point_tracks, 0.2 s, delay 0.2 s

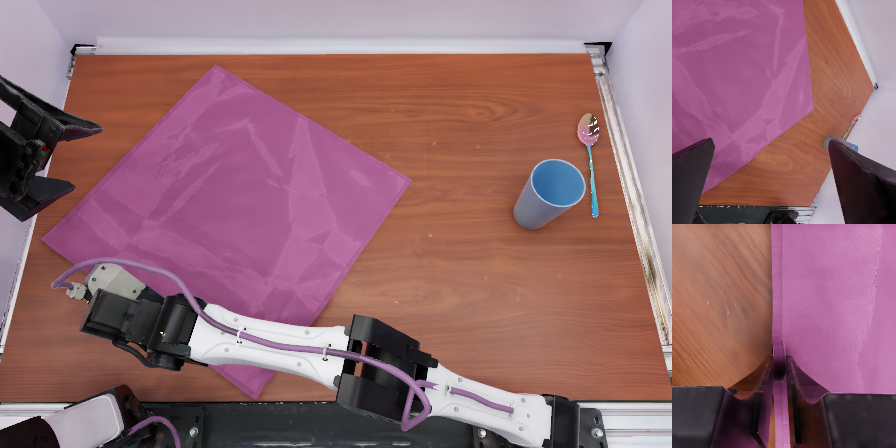R -288 166 820, -48 1 88, 57 -76 32, 8. L -326 -85 618, 21 -35 91, 58 -71 -40, 87. Camera 851, 0 -38 -92
0: (174.7, 340.0, 0.715)
1: (154.1, 332.8, 0.816)
2: (165.9, 318.5, 0.825)
10: (-8.9, 181.9, 0.508)
11: (88.8, 120.9, 0.597)
12: (56.9, 187.5, 0.640)

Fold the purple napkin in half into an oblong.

0: (176.1, 340.2, 0.720)
1: (158.4, 330.8, 0.823)
2: (166.5, 320.8, 0.829)
10: (-8.9, 181.9, 0.508)
11: (88.9, 120.9, 0.596)
12: (57.1, 187.5, 0.639)
